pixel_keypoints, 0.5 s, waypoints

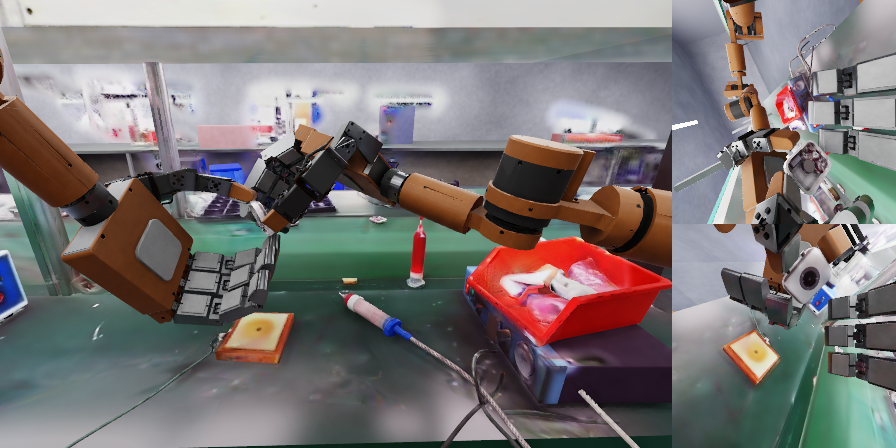R -89 -5 459, -50 84 -22, 20 -14 -97, 68, tips -133 -46 136, -171 -124 132, -146 -152 130, -122 -178 116. L -111 -6 438, 92 -38 -12, 38 92 -3, 45, tips -132 57 131, -148 119 128, -112 136 127, -89 161 116. Base. Camera 364, 0 -94 -35

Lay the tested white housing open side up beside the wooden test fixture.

R496390492454497506457485495i499499500m498499500r499499500 L345542500427524500412463500t500499500i500500500r501499500 B500500502
